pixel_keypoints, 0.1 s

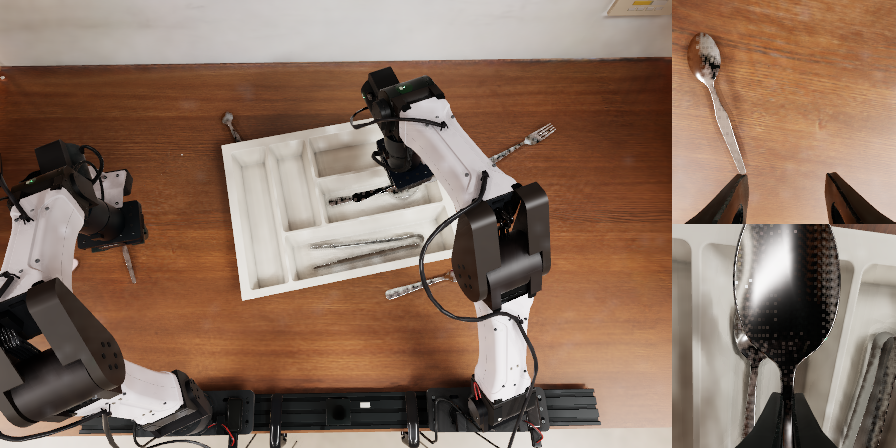R 130 -83 859, 17 33 93, 32 87 -37, 6. L -367 20 824, 1 23 97, 98 -18 3, 40. Camera 882, 0 -35 -94

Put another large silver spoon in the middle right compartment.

R557388490558426491561440493 L253491497304507500268519496
